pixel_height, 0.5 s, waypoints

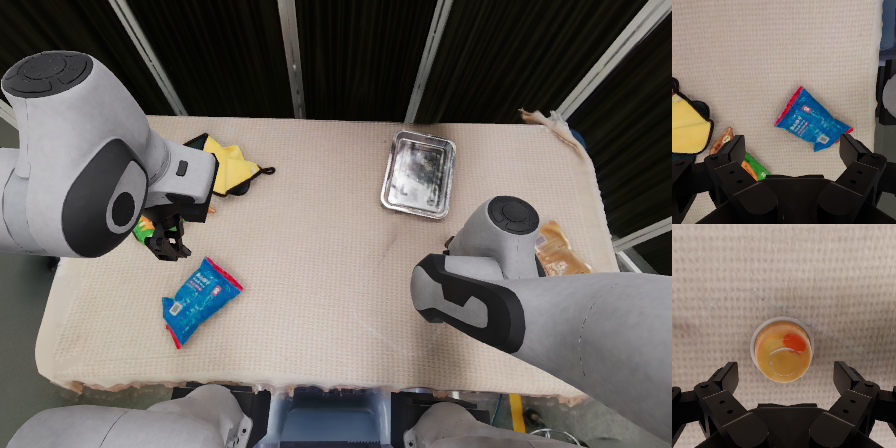R 245 785 178, 0 100 -6, -7 -6 -100, 85. L -241 561 219, 0 100 -3, -8 -3 -100, 85. Camera 874, 0 93 37, 100 0 0

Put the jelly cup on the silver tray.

R437288023499501500500
